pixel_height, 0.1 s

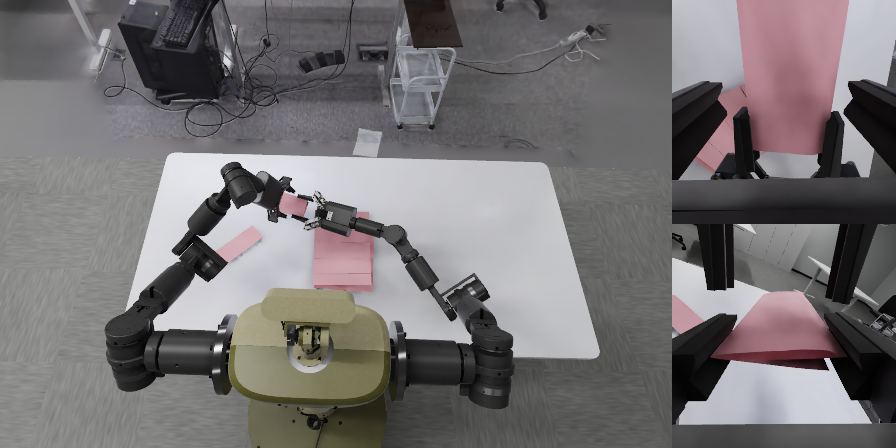R -106 1167 673, -89 20 40, 27 -46 84, 58. L -138 1156 677, 33 91 25, 30 -35 89, 75. Camera 1379, 2 89 46, 100 -2 0

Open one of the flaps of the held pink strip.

R298207212500500500497 L286203236500500500502
